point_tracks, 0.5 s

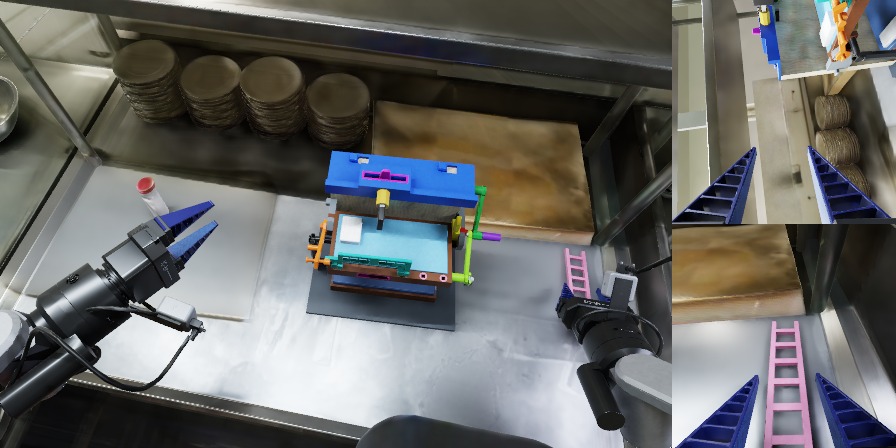R 470 124 888, 17 -47 87, 98 16 -11, 59. L -180 -9 664, 72 -55 42, -12 50 86, 53. Camera 851, 0 -51 -86
0: (603.4, 331.5, 0.784)
1: (561.1, 285.7, 0.892)
2: (604.3, 292.8, 0.884)
10: (133.9, 267.3, 0.614)
11: (212.7, 230.1, 0.696)
12: (207.0, 204.0, 0.633)

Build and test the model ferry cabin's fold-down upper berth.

0: (601.1, 331.1, 0.790)
1: (559.2, 285.5, 0.898)
2: (602.4, 292.7, 0.890)
10: (134.0, 267.4, 0.614)
11: (212.8, 230.3, 0.696)
12: (207.0, 203.9, 0.633)
